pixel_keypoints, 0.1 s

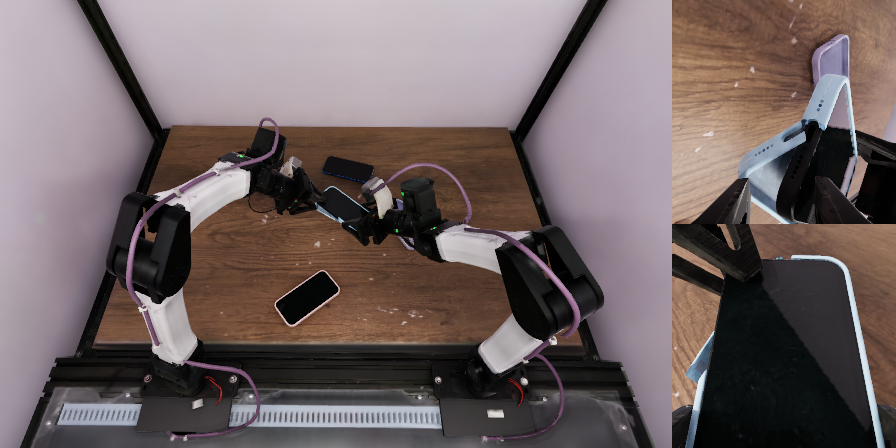R 48 -19 883, -76 -13 63, 59 -55 60, 75. L -46 -53 888, 69 25 68, 67 -56 -48, 28. Camera 845, 1 -54 -84

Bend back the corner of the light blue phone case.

R563499501511505507528478496 L443442497490457497479472495
